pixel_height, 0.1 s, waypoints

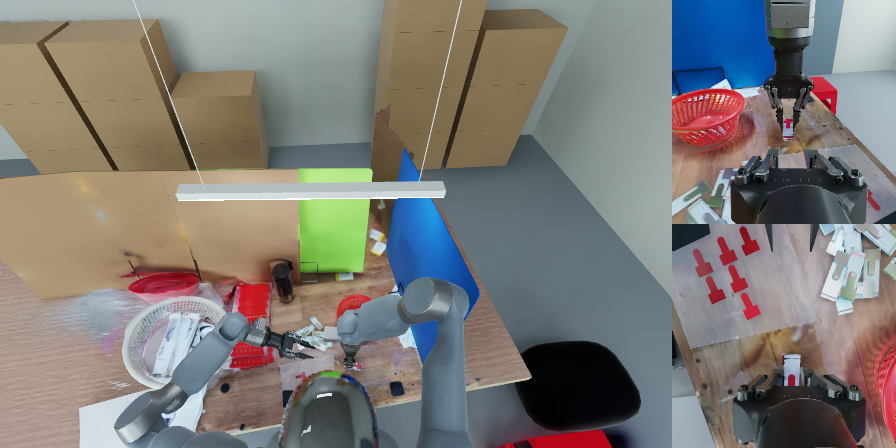R 51 1272 472, 1 100 -1, 13 1 99, 21. L -87 1205 487, 87 47 -11, -12 0 -99, 33. Camera 1296, 0 73 68, 100 0 0

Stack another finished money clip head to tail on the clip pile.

R350364023500500500512 L312353091500500500501
